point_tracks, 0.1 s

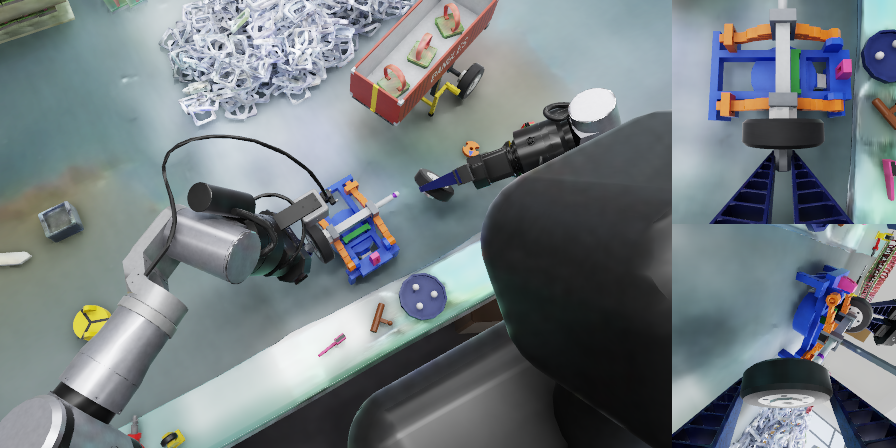R 171 -68 931, -83 34 45, -41 18 -90, 76. L -51 44 877, 42 5 90, 55 77 -31, 17. Camera 918, 0 -35 -94
0: (494.4, 159.9, 0.878)
1: (436.6, 183.5, 0.974)
2: (423.8, 189.7, 0.888)
10: (267.6, 249.0, 0.769)
11: (311.8, 258.3, 0.871)
12: (300.2, 241.2, 0.883)

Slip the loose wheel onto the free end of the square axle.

0: (492.1, 162.7, 0.880)
1: (430.8, 187.7, 0.953)
2: (422.8, 186.3, 0.904)
10: (267.5, 249.1, 0.769)
11: (309.1, 254.4, 0.874)
12: (302.8, 245.2, 0.880)
